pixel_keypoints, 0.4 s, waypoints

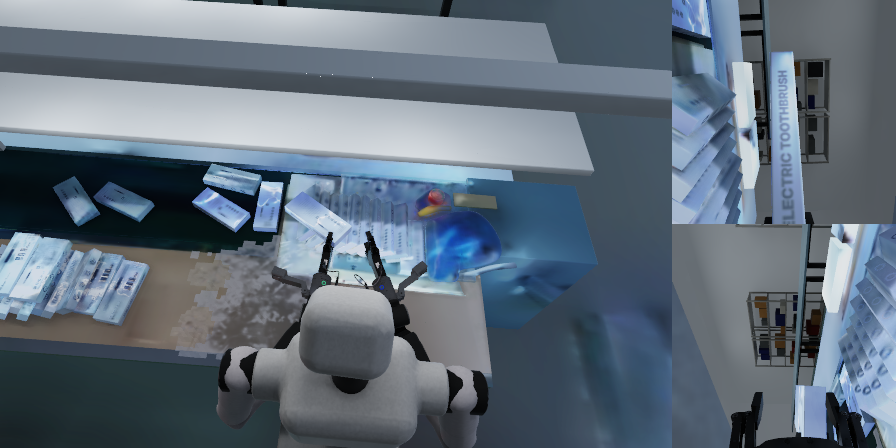R 100 53 1282, -27 -81 52, -3 54 84, 60. L -18 49 1318, 18 -81 57, 3 -57 -82, 29. Camera 1341, 2 -54 -84

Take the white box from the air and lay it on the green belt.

R553574482542512479539534486 L469565511476516524475521505
